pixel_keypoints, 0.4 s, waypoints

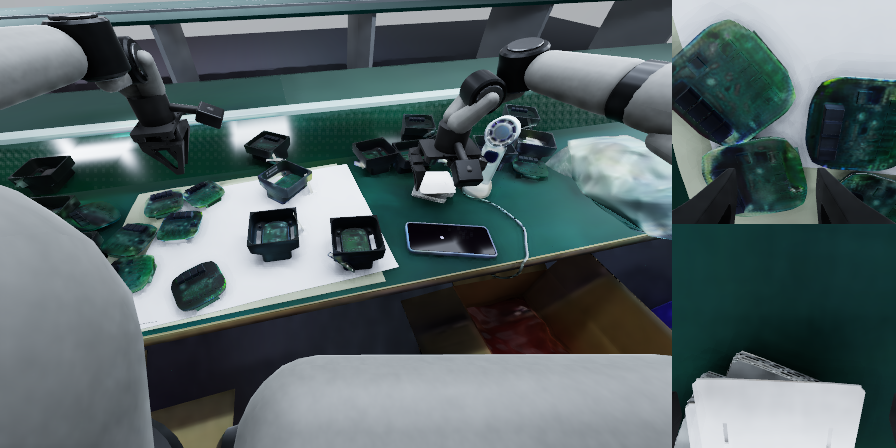R 221 -86 585, 4 70 72, -100 6 0, 89. L -308 -119 537, 1 70 71, 18 70 -69, 34. Base. Camera 418, -1 -70 -72

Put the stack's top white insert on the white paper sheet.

R615375524626448520575452521 L315319500342423496348399504 B500500500
